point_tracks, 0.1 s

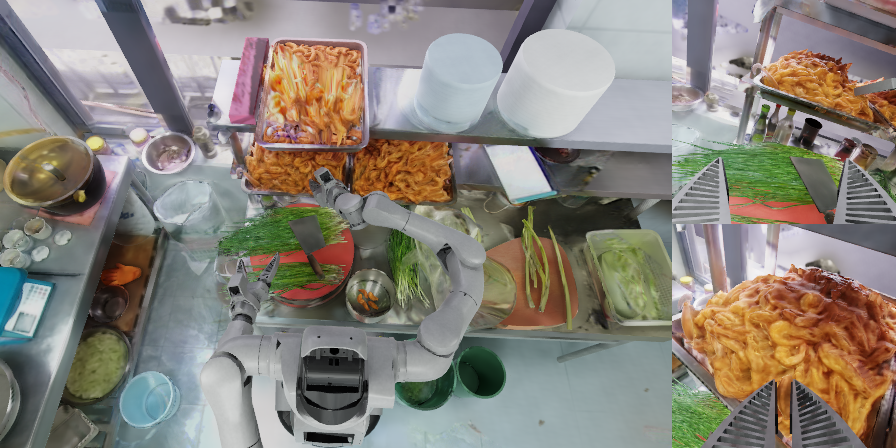R -75 -155 1420, -39 -36 85, 82 -56 14, 14. L -252 117 1322, 5 -64 76, 96 -18 -22, 119. Camera 1602, 2 -46 -89
0: (327.3, 189.9, 1.318)
1: (310.9, 182.9, 1.418)
2: (318.8, 177.8, 1.423)
10: (251.9, 287.2, 1.231)
11: (279.1, 256.0, 1.307)
12: (240.5, 262.7, 1.337)

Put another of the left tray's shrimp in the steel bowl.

0: (333.0, 195.1, 1.303)
1: (316.8, 189.3, 1.405)
2: (324.3, 184.5, 1.410)
